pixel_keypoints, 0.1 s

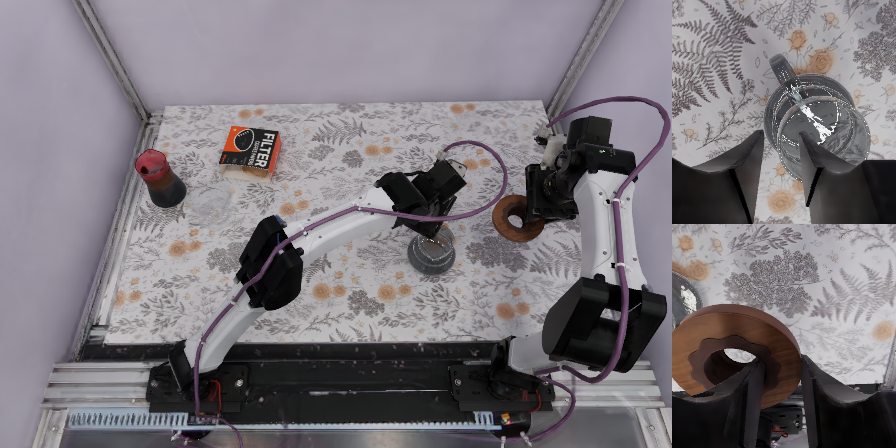R 398 -16 888, 3 13 99, 100 3 -4, 31. L 194 1 977, 38 1 93, 81 48 -33, 30. Camera 953, -2 -51 -86

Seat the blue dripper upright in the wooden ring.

R676471519652492515662494515 L568478443593486446575472447
